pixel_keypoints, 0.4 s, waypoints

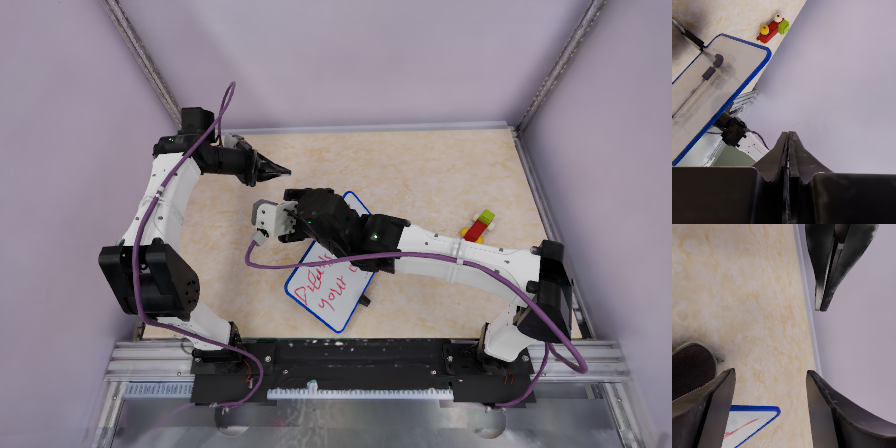R -66 -45 696, -58 -39 71, 18 -92 -35, 50. L -118 -119 743, 81 -3 59, 27 -87 -41, 0. Camera 861, -4 -49 -87

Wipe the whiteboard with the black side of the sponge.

R512499471476484479484433469 L395418496448418497446430497
